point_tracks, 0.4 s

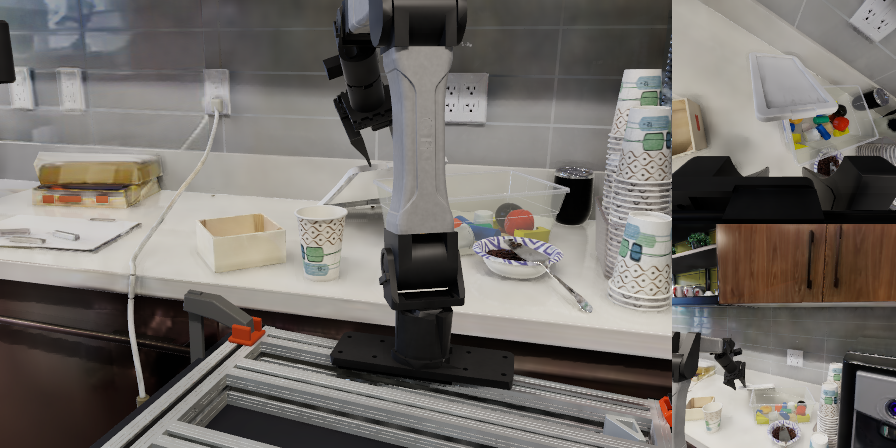R 81 -118 1056, 19 59 79, 94 -33 2, 50. Camera 374, 0 -96 -27
0: (373.2, 103.4, 0.962)
1: (364.1, 162.0, 1.055)
2: (402.4, 148.6, 1.057)

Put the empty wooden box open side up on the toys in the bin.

0: (340.7, 98.5, 0.934)
1: (324.4, 154.6, 1.031)
2: (364.5, 144.6, 1.038)
